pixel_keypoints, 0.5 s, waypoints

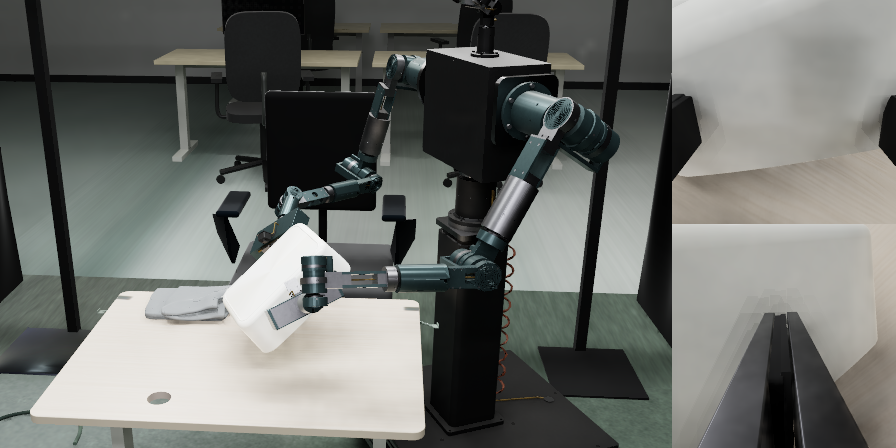R -161 102 1907, -17 64 -75, -72 43 54, 0. L -83 173 1704, -16 11 98, 88 -43 19, 80. Camera 909, 0 -94 -34

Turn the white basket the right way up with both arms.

R461513507449548502447556502 L482620502495584499457630507
